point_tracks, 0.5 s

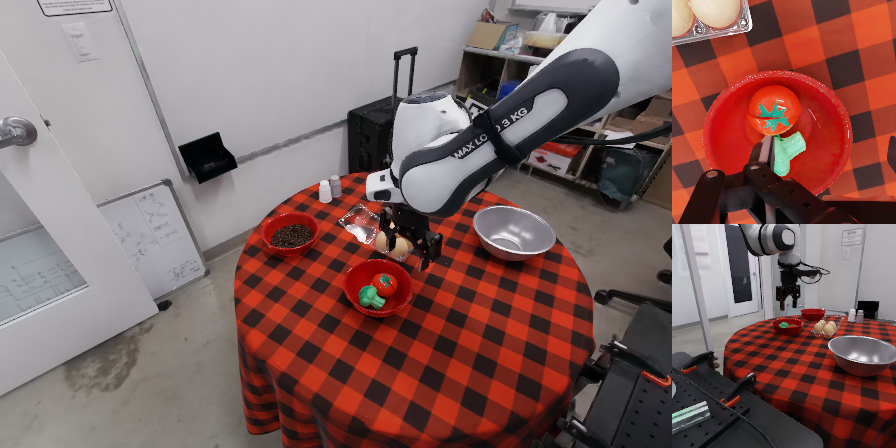R 150 77 713, 4 79 61, 64 45 -62, 78. Camera 651, -4 -78 -63
0: (410.9, 214.6, 0.639)
1: (388.7, 248.3, 0.743)
2: (424.2, 271.8, 0.682)

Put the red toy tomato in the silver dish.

0: (388.1, 219.2, 0.682)
1: (367.3, 251.7, 0.782)
2: (404.4, 269.7, 0.732)
